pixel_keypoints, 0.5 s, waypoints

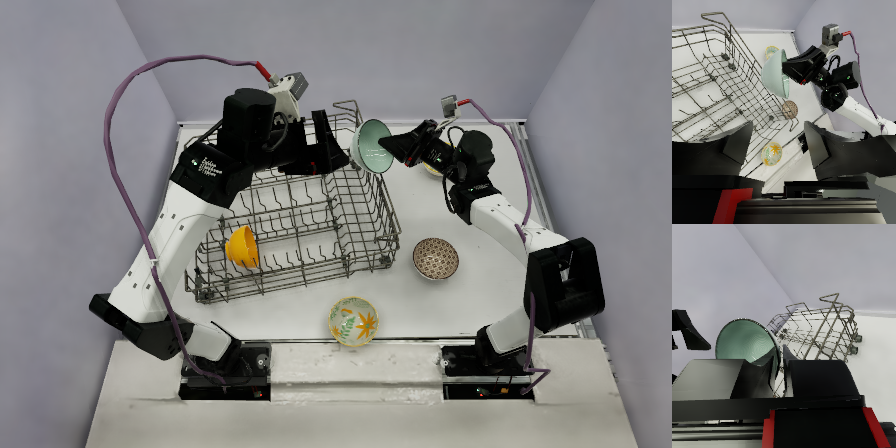R 110 -186 850, -76 -61 23, 45 -24 86, 7. L -20 -125 713, 63 -32 70, 76 9 -64, 82. Camera 966, 0 -50 -87

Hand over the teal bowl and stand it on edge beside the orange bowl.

R583422502538371485542369479 L441423505511401504469403507
